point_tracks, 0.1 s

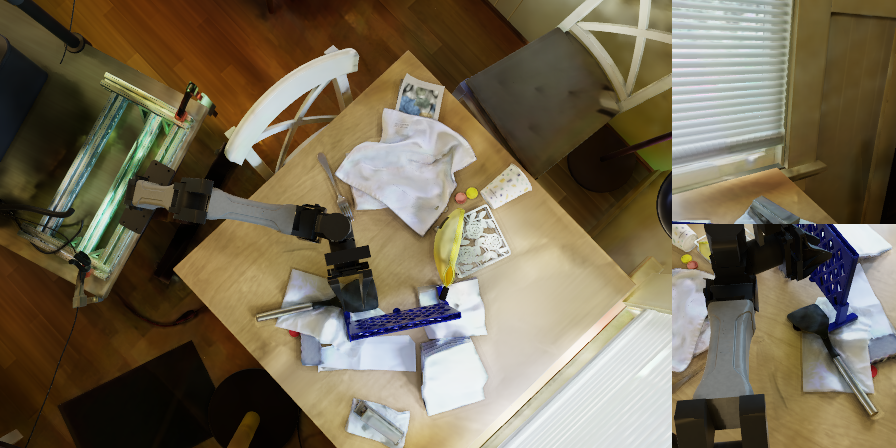R 39 181 1175, 20 98 -8, -98 19 -6, 42. Camera 1462, 0 -5 -100
0: (342.9, 252.4, 1.185)
1: (367.0, 302.2, 1.177)
2: (340.0, 307.8, 1.173)

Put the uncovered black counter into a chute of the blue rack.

0: (343.3, 251.6, 1.178)
1: (367.5, 301.8, 1.167)
2: (340.4, 307.3, 1.166)
